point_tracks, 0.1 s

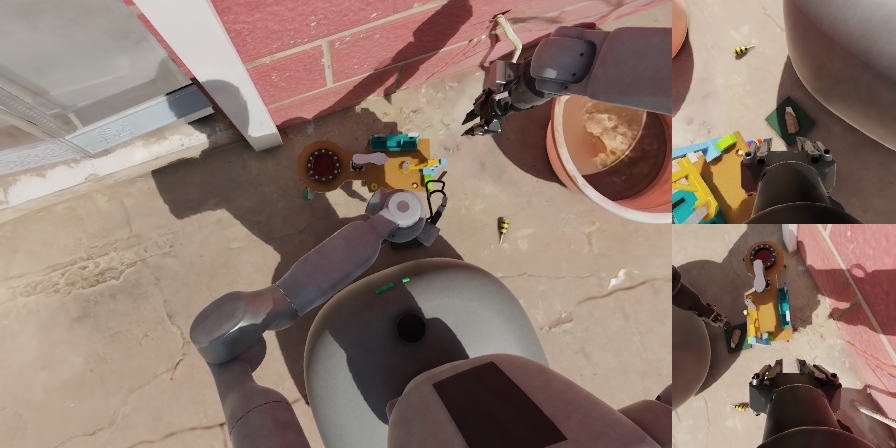R 291 -216 919, -23 13 96, 8 -99 15, 25. L 174 -10 1027, 20 1 98, -52 85 10, 46. Camera 1142, 0 -5 -100
0: (497.3, 107.1, 0.803)
1: (464.4, 138.2, 0.916)
2: (465.0, 119.1, 0.923)
10: (402.9, 218.8, 0.909)
11: (397.9, 230.9, 1.030)
12: (412.1, 208.8, 1.023)

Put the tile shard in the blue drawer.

0: (497.3, 107.1, 0.803)
1: (464.5, 138.3, 0.916)
2: (465.1, 119.0, 0.923)
10: (401.9, 218.1, 0.917)
11: (398.4, 232.1, 1.036)
12: (411.0, 208.8, 1.032)
